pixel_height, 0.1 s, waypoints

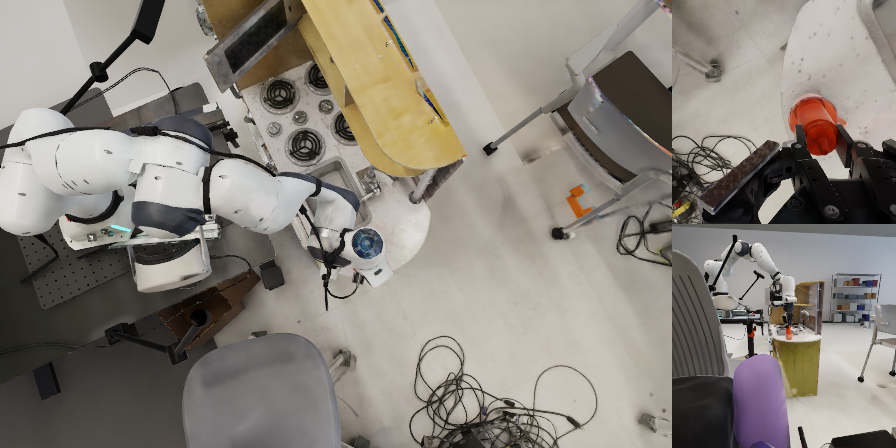R 72 1281 149, -1 100 0, 17 0 98, 31. Camera 1375, 0 98 20, 100 0 0

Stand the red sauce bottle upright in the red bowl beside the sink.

R361264086500500500469
